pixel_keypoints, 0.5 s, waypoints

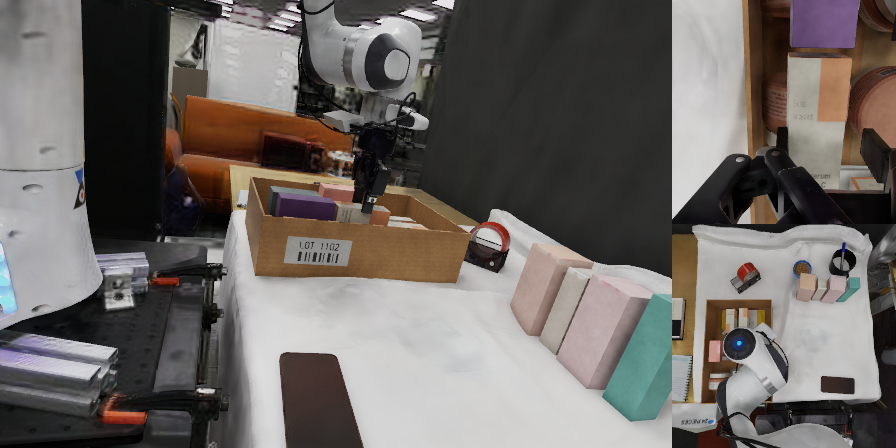R 54 -41 811, -21 92 32, -27 -37 89, 57. Camera 347, 19 -93 -31

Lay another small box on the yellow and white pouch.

R537395502531488503520472497
